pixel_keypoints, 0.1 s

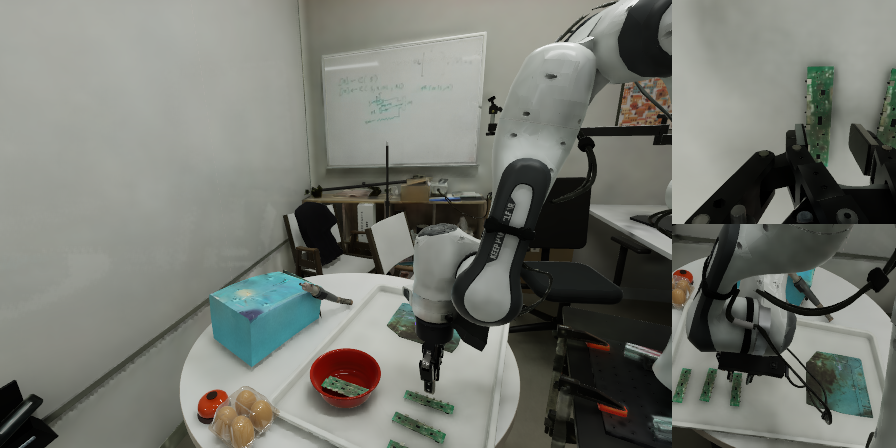R 206 337 699, 5 96 27, -49 26 -83, 39. Camera 590, -5 -96 -27

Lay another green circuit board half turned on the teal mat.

R596672506596732503591755511
